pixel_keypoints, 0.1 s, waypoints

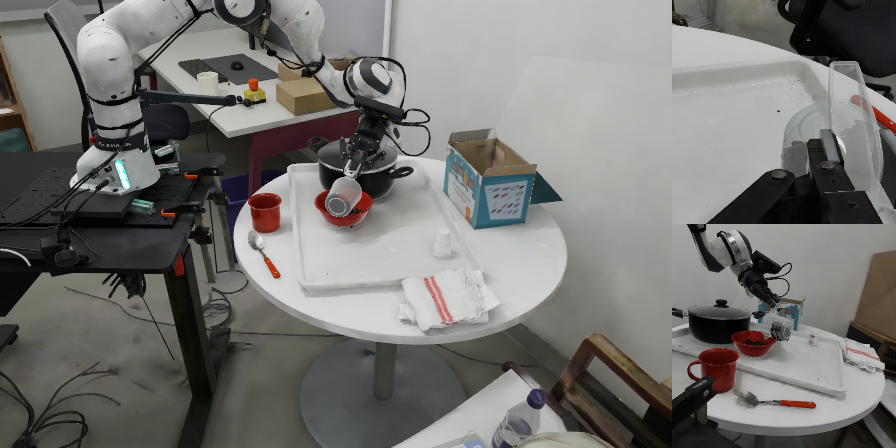R 41 -136 1326, -37 80 -48, -93 -35 14, 24. Camera 767, 1 -85 -53

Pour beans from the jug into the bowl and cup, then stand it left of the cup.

R520360476509421493501417491
